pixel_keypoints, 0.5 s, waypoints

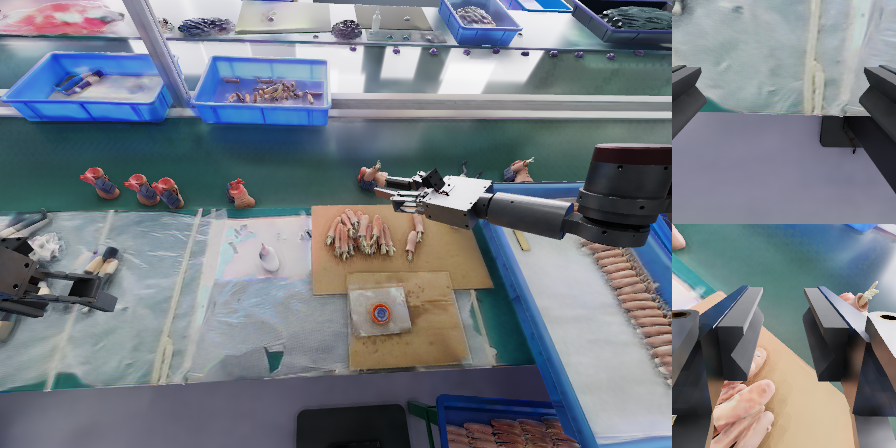R 109 -79 583, -61 -25 75, 69 -62 36, 23. L -370 122 392, -2 50 86, 100 -6 6, 82. Camera 563, 4 -53 -85

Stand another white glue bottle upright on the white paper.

R689452533626446552642434549 L157586500
